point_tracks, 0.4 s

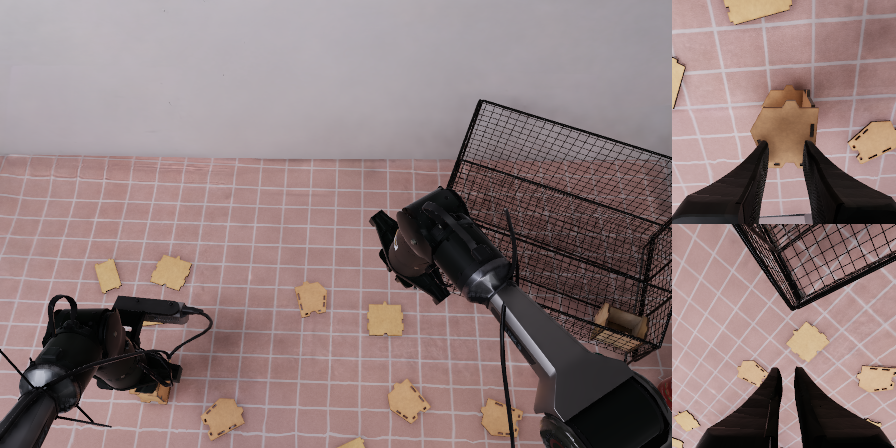R 91 65 856, -9 33 94, 61 76 -21, 11. L -280 225 860, -1 48 88, 99 10 -4, 27. Camera 939, 1 -47 -88
0: (418.5, 244.6, 0.743)
1: (392.9, 261.1, 0.859)
2: (406.9, 278.2, 0.852)
10: (115.3, 356.5, 0.755)
11: (157.2, 382.1, 0.859)
12: (125.3, 378.5, 0.861)

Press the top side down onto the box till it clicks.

0: (418.6, 244.6, 0.743)
1: (392.9, 261.1, 0.859)
2: (406.8, 278.1, 0.853)
10: (125.0, 365.6, 0.778)
11: (160.0, 398.6, 0.875)
12: (129.0, 394.8, 0.876)
